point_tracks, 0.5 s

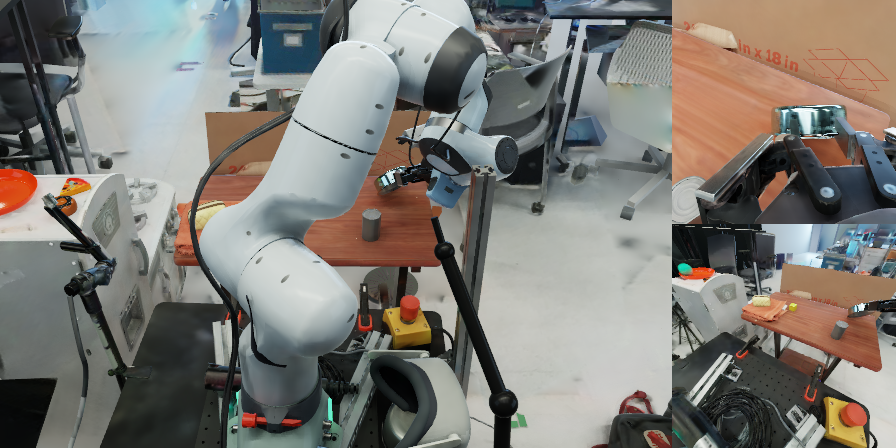R 161 -117 1386, -45 1 89, 84 -34 42, 37. Camera 845, 0 -80 -60
0: (435.3, 169.1, 1.279)
1: (395.1, 177.6, 1.374)
2: (414.2, 170.3, 1.398)

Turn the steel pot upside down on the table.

0: (445.8, 201.3, 1.285)
1: (411.1, 205.0, 1.388)
2: (418.0, 202.5, 1.397)
